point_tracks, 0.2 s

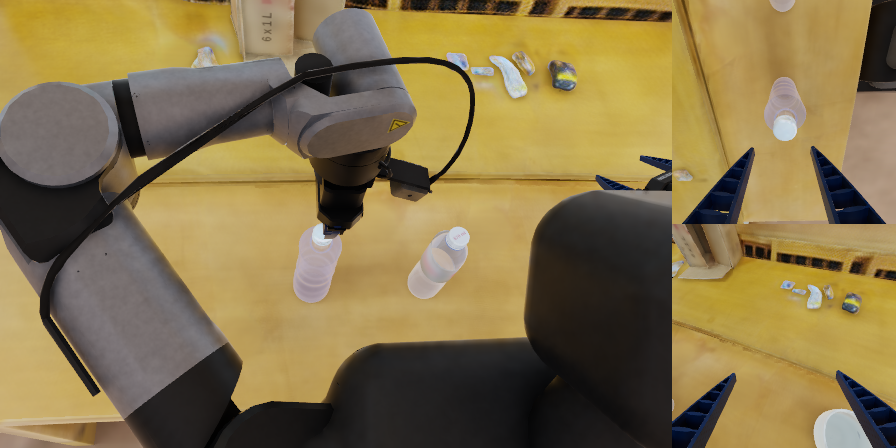R 492 -91 901, -44 -42 79, 88 -35 31, 101. L -13 -13 742, -11 43 90, 6 90 -42, 55. Camera 958, 12 -43 -89
0: (694.1, 197.5, 0.806)
1: (599.1, 182.4, 0.882)
2: (649.9, 159.5, 0.919)
10: (336.2, 170.9, 0.634)
11: (327.9, 239.7, 0.726)
12: (325.2, 191.4, 0.758)

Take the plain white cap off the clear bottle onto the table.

10: (333.6, 183.4, 0.657)
11: (325.7, 247.3, 0.749)
12: (323.4, 203.6, 0.779)
